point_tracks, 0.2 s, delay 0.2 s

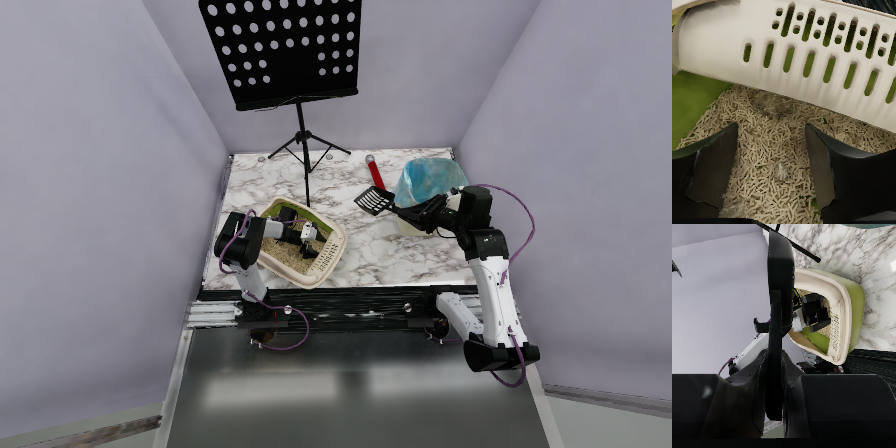R 205 -35 742, -60 -36 71, 32 70 63, 12. L -52 97 1006, 96 26 15, -16 85 -50, 65. Camera 961, -2 -47 -88
0: (441.8, 227.2, 0.657)
1: (404.4, 208.2, 0.732)
2: (405.9, 216.0, 0.752)
10: (293.9, 240.7, 0.988)
11: (321.2, 257.9, 0.985)
12: (325.0, 238.8, 1.027)

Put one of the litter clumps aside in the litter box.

0: (441.8, 227.1, 0.657)
1: (404.6, 209.6, 0.736)
2: (405.6, 214.6, 0.748)
10: (301.4, 242.6, 0.997)
11: (328.5, 259.7, 0.989)
12: (332.5, 240.3, 1.029)
